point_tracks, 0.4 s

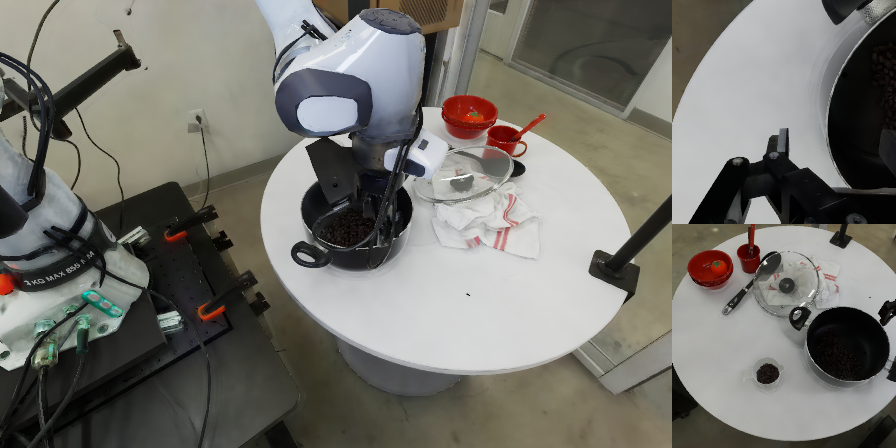R 73 7 622, 4 66 75, -27 -71 65, 69. Camera 634, -4 -67 -74
0: (380.0, 177.1, 0.532)
1: (385.3, 246.8, 0.593)
2: (368.0, 211.1, 0.651)

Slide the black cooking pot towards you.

0: (379.0, 198.6, 0.570)
1: (383.4, 262.7, 0.629)
2: (367.5, 227.5, 0.688)
